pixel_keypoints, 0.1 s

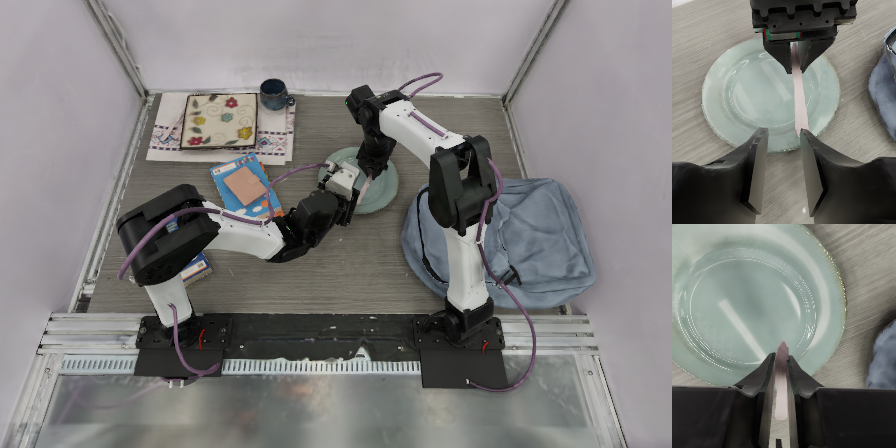R 95 -132 969, 14 23 96, 89 39 -22, 11. L 27 -68 900, 48 -60 64, 86 46 -21, 29. Camera 863, 2 -47 -88

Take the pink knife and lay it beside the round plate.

R552385522546412519554414523 L472495489507456491486441492
